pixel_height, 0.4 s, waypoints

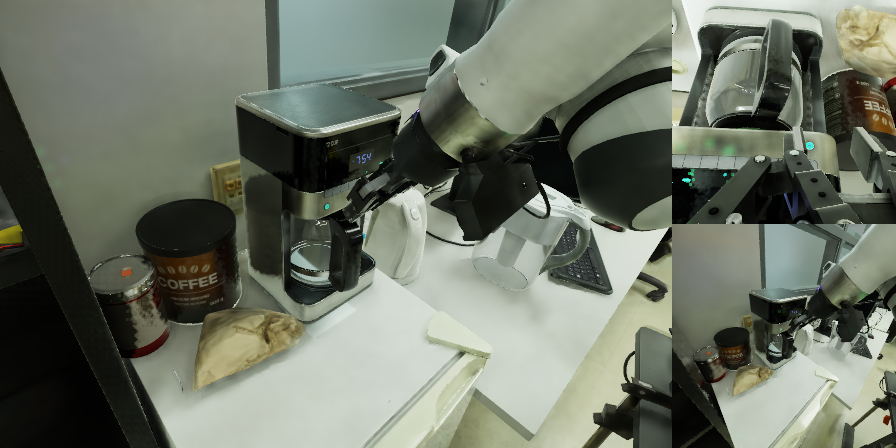R 53 250 418, -42 81 40, -69 1 -72, 40. Camera 660, 4 56 83, 100 -7 0

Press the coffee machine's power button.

R346213382499504500461
